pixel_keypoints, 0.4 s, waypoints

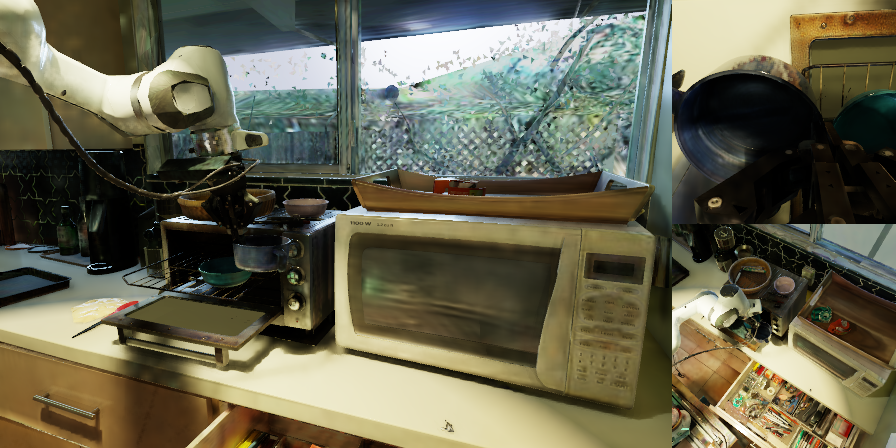R -188 31 804, 13 94 31, -90 -2 43, 4. Camera 436, -1 -98 -19

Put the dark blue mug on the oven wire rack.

R327433580346515583339515578
